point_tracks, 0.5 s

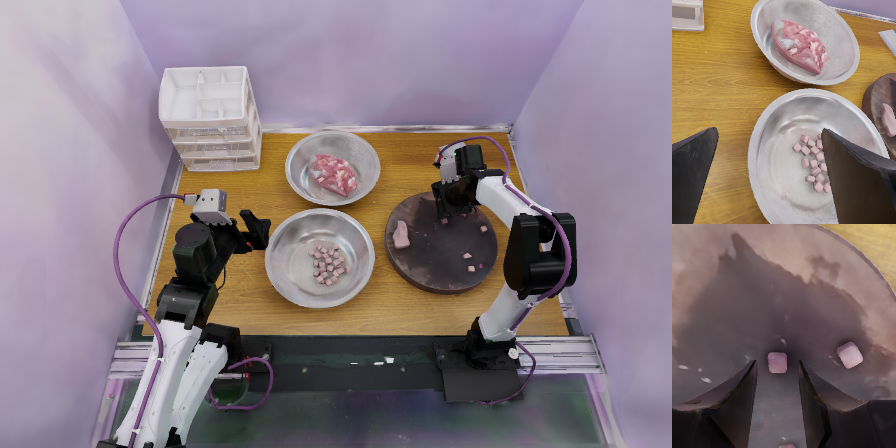R 311 -30 1049, -12 11 99, 95 -27 15, 33. L -196 -6 830, 24 -69 68, 94 -1 -34, 86. Camera 965, 0 -50 -87
0: (465.1, 206.8, 0.930)
1: (436.8, 216.0, 1.045)
2: (453.7, 211.0, 1.053)
10: (224.9, 262.1, 0.748)
11: (269.3, 221.2, 0.812)
12: (228.9, 221.8, 0.848)

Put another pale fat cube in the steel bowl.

0: (464.4, 211.2, 0.944)
1: (436.1, 220.6, 1.058)
2: (452.5, 215.7, 1.067)
10: (224.8, 262.1, 0.748)
11: (269.3, 221.2, 0.812)
12: (228.9, 221.8, 0.848)
